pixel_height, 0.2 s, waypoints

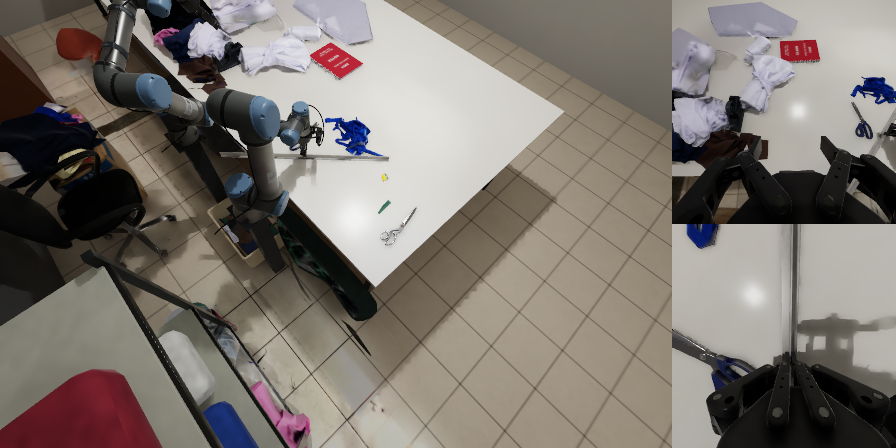R -141 1272 1040, -1 100 0, -1 0 -100, 3. L -554 864 1459, 36 88 32, 67 0 -74, 88. Camera 1300, 2 89 45, 100 -2 0

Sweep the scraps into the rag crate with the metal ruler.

R311154029500501499497
